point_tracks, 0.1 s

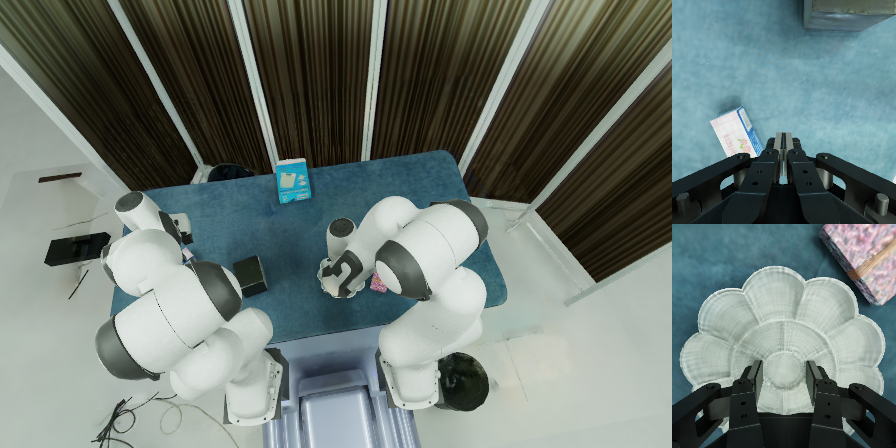R 24 174 1264, 3 50 86, 53 73 -44, 37. L -498 109 1145, 1 50 87, 38 80 -47, 1. Camera 1233, -1 -50 -87
0: (342.3, 258.8, 1.161)
1: (338.5, 266.7, 1.277)
2: (347.0, 279.4, 1.252)
10: (165.6, 240.7, 1.041)
11: (182.1, 260.6, 1.140)
12: (181.0, 255.1, 1.150)

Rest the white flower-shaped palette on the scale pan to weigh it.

0: (341.2, 257.4, 1.167)
1: (339.7, 269.0, 1.276)
2: (342.6, 273.5, 1.267)
10: (165.6, 240.7, 1.041)
11: (182.1, 260.5, 1.141)
12: (181.0, 255.2, 1.150)
